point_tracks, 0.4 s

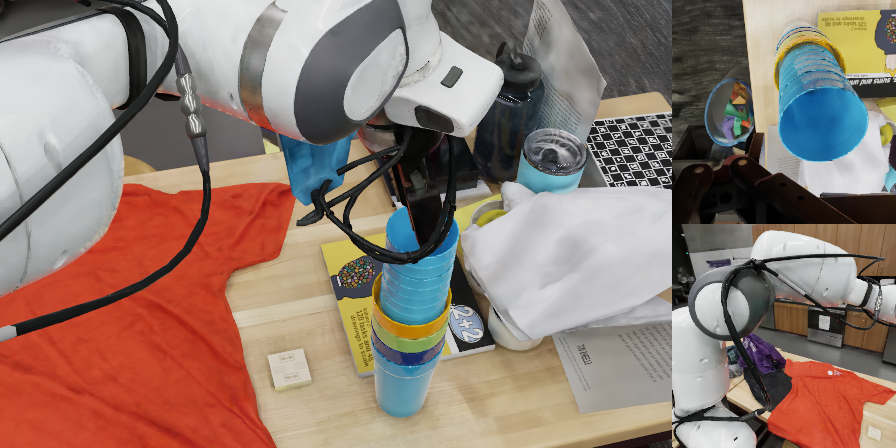R 81 -12 813, 20 60 77, -18 -75 63, 87. Camera 983, 0 -65 -76
0: (401.6, 126.6, 0.721)
1: (433.0, 254.5, 0.780)
2: (406.4, 172.7, 0.847)

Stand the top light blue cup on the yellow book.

0: (400.0, 124.0, 0.726)
1: (432.6, 252.2, 0.783)
2: (405.5, 171.0, 0.853)
